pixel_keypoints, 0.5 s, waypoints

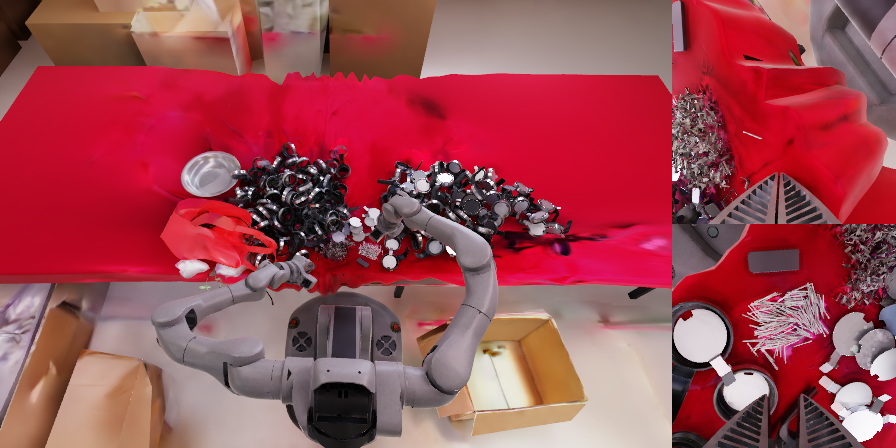R 197 43 1541, 0 30 95, -72 -66 21, 22. L -99 176 1556, 34 3 94, -52 84 16, 0. Camera 1425, 0 -53 -85

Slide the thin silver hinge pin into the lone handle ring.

R552502500553522499543507501 L467567500478566500480561500
